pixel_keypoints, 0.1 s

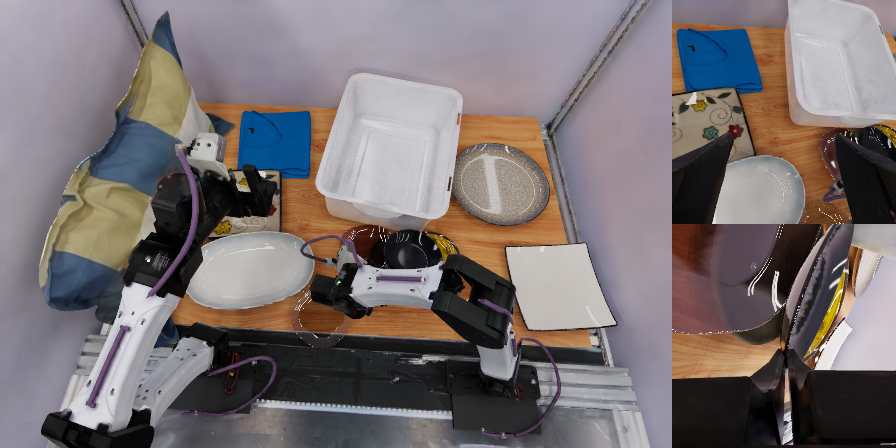R 150 128 955, 46 -29 84, 42 -77 -49, 5. L -161 -79 769, 35 -67 66, 92 14 -36, 87. Camera 959, 1 -47 -88

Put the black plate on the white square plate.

R546615495562586495566578499 L381500500
